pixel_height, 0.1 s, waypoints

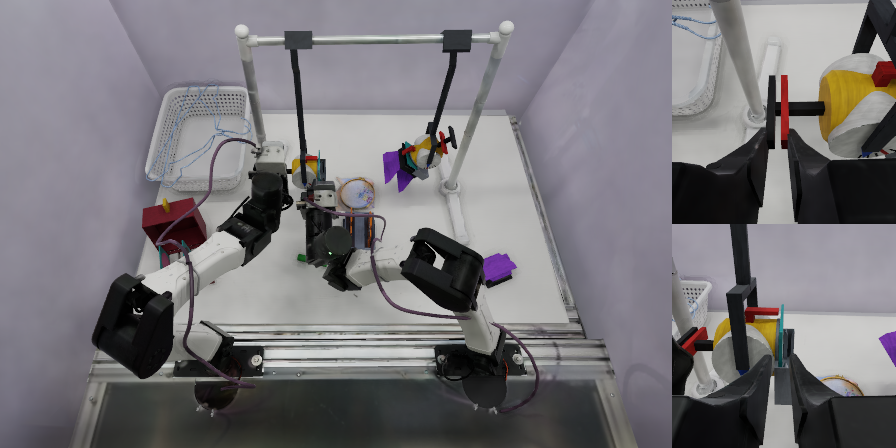R -38 731 529, -3 -22 98, 100 -3 3, 17. L -141 757 559, -1 27 96, 100 1 1, 17. Camera 956, 0 87 50, 100 0 0

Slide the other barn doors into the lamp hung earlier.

R325184257503501505504 L276179198499500500483
